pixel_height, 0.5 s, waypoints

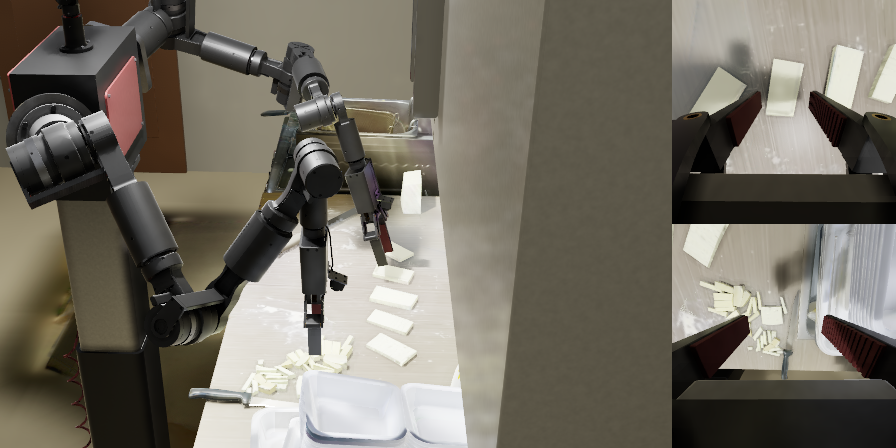R -34 968 1346, 1 100 2, -4 2 -100, 86. L 110 1060 1795, 29 95 -14, -23 -7 -97, 60. Camera 1111, 0 48 88, 100 0 0

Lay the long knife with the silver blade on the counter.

R317338143500500500500 L341238058491437524501
